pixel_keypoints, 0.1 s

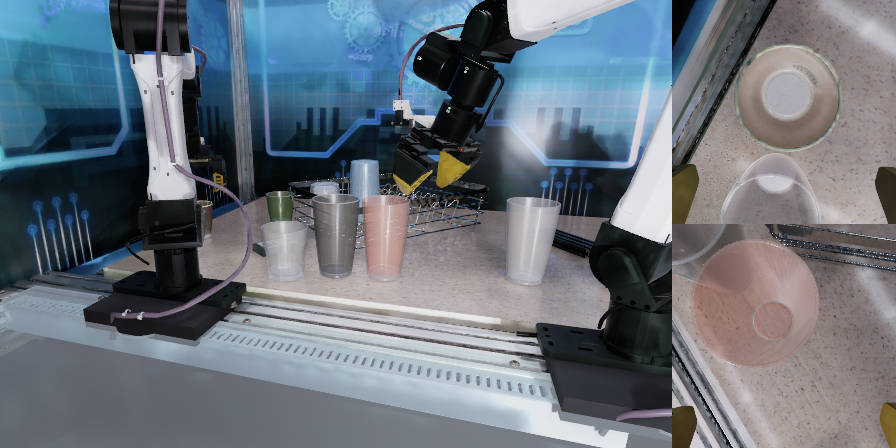R 146 -64 688, -29 80 52, 73 -17 67, 92. L -314 -79 924, -7 83 55, 97 -7 23, 91. Camera 294, 0 -96 -27

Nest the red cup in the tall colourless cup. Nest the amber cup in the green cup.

R609336509556443505596430513 L351369500386445500329448499
